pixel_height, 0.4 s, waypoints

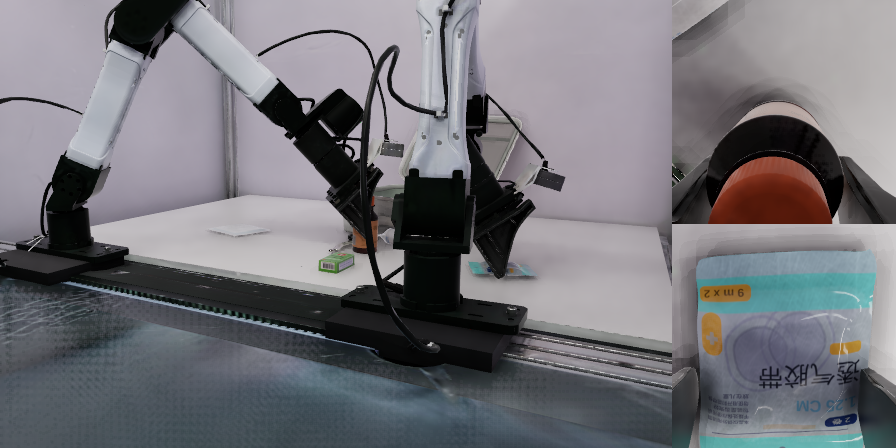R 251 218 822, 56 83 -10, -13 -3 -99, 63. L 50 190 955, 67 73 11, 16 0 -99, 44. Camera 237, 0 19 98, 100 0 0

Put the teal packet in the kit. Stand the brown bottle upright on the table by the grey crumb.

R499246040502500499460 L365214069500500498456
